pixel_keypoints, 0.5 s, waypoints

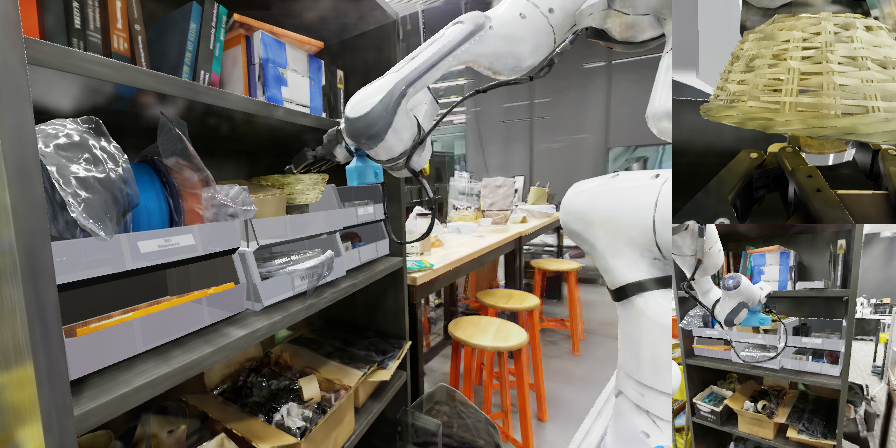R -93 -123 764, -78 34 53, -51 15 -85, 43. Camera 624, -5 -99 -11

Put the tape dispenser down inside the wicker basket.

R500388501471422510451422492
